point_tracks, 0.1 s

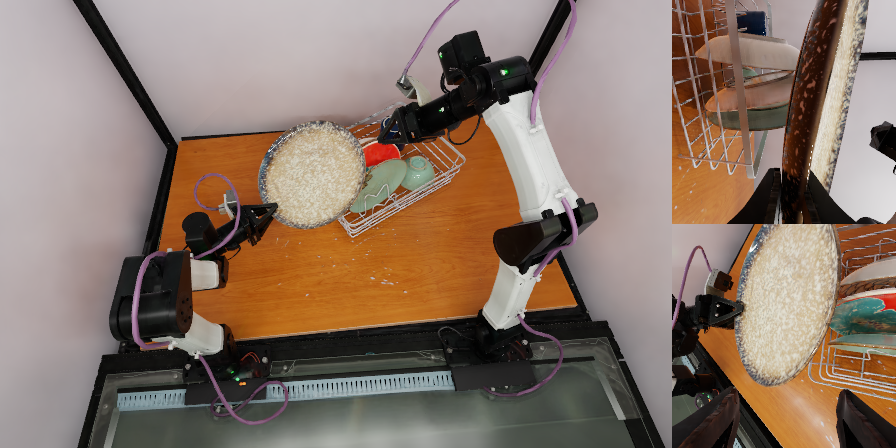R 114 -175 713, -70 22 68, 65 -20 73, 51. L -153 -35 854, 79 -52 33, 4 -49 -87, 7. Camera 883, -3 -52 -86
0: (445.6, 112.3, 0.631)
1: (382.2, 138.5, 0.687)
2: (401.0, 137.8, 0.739)
10: (229.7, 235.7, 0.814)
11: (272.7, 206.5, 0.842)
12: (274.0, 212.4, 0.866)

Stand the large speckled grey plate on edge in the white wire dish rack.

0: (439.1, 112.6, 0.638)
1: (376.3, 137.6, 0.693)
2: (396.3, 140.7, 0.746)
10: (228.0, 233.2, 0.801)
11: (271.5, 203.0, 0.824)
12: (272.5, 206.5, 0.842)
